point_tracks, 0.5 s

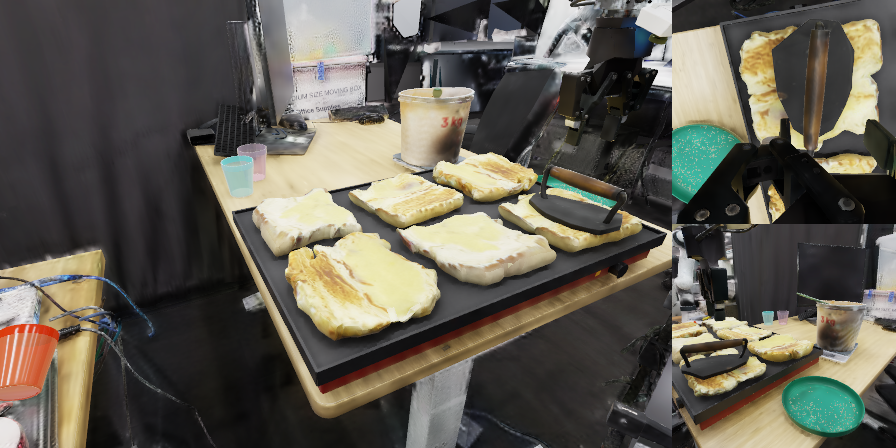R 390 -132 584, 2 87 49, -96 15 -22, 62. Camera 382, -2 -87 -48
0: (617.9, 51.6, 0.525)
1: (612.7, 134.8, 0.593)
2: (568.9, 140.1, 0.575)

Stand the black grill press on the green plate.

0: (604.2, 102.1, 0.558)
1: (601.7, 175.8, 0.625)
2: (559.2, 181.7, 0.608)
